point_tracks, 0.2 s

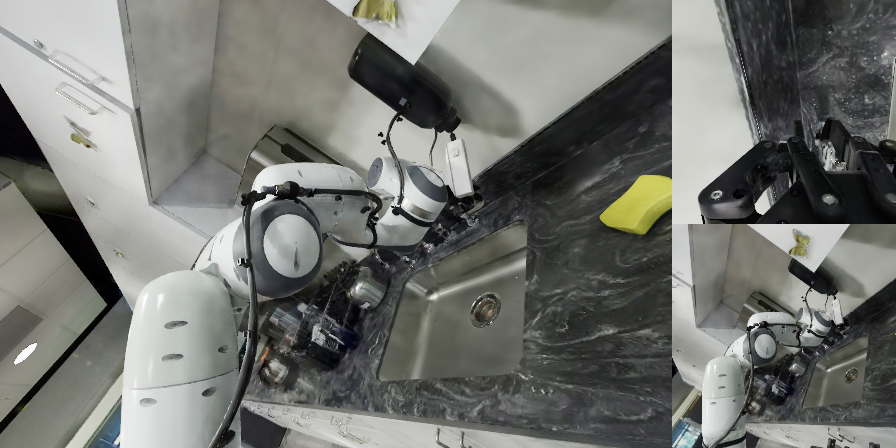R 377 -79 861, 86 10 50, 6 96 -29, 31. Camera 484, -84 -53 -13
0: (444.7, 187.8, 0.800)
1: (473.5, 185.9, 0.868)
2: (477.0, 203.5, 0.853)

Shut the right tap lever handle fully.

0: (445.5, 186.3, 0.804)
1: (474.0, 183.4, 0.872)
2: (478.0, 201.6, 0.857)
